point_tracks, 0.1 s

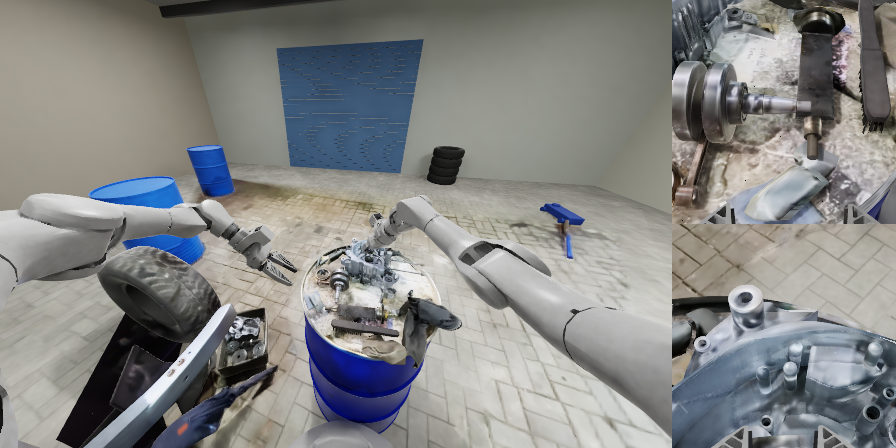R 150 122 924, -21 43 88, 93 -19 32, 30. L -163 189 705, 69 65 32, -9 51 -85, 55. Base. Camera 669, 0 -86 -51
0: (377.4, 240.7, 0.819)
1: (362.7, 250.8, 0.916)
2: (371.9, 248.4, 0.932)
10: (264.4, 256.3, 0.667)
11: (288.0, 283.9, 0.673)
12: (293.9, 268.7, 0.736)
base: (0.000, 0.000, 0.000)

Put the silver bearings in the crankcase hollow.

0: (377.3, 241.5, 0.821)
1: (363.6, 251.2, 0.920)
2: (370.9, 249.3, 0.933)
10: (264.5, 256.2, 0.667)
11: (287.9, 284.1, 0.672)
12: (294.0, 268.5, 0.737)
